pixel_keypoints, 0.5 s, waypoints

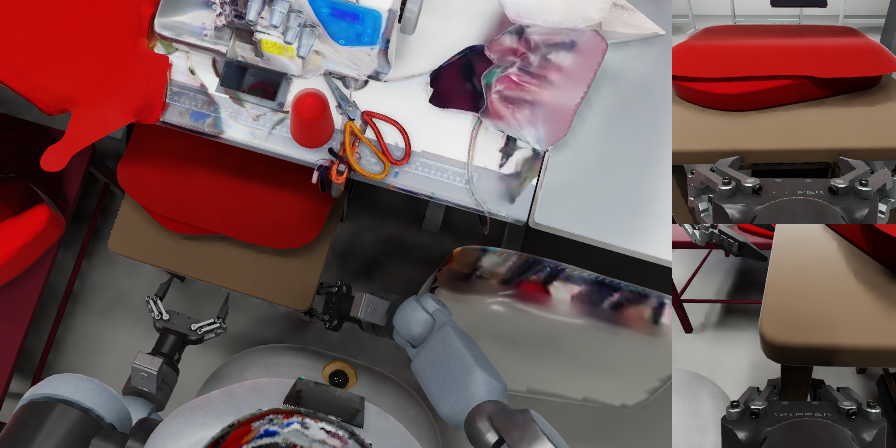R -72 141 1505, -74 -8 67, 27 -95 18, 28. L -242 107 1427, 28 -72 63, 95 32 -6, 103. Camera 1173, 0 -19 -98

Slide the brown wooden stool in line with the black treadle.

R523624502475616504478602501 L354663499410598498349568498
